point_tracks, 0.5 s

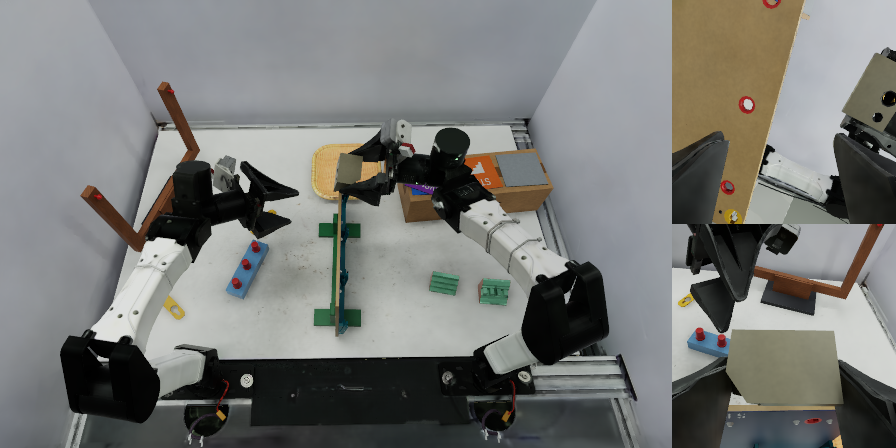R 25 -101 796, -99 -11 7, 12 -93 35, 64. L -102 -37 835, 77 -25 58, 28 -69 -67, 76. Camera 959, -2 -51 -86
0: (410.8, 178.2, 0.787)
1: (346.5, 191.5, 0.781)
2: (351.3, 153.5, 0.811)
10: (232.4, 219.9, 0.765)
11: (291.3, 188.1, 0.803)
12: (281.9, 222.1, 0.867)

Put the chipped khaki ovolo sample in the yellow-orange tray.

0: (410.8, 178.2, 0.787)
1: (347.7, 182.0, 0.788)
2: (350.2, 162.5, 0.803)
10: (252.9, 193.2, 0.759)
11: (316.7, 166.7, 0.743)
12: (311.6, 188.4, 0.834)
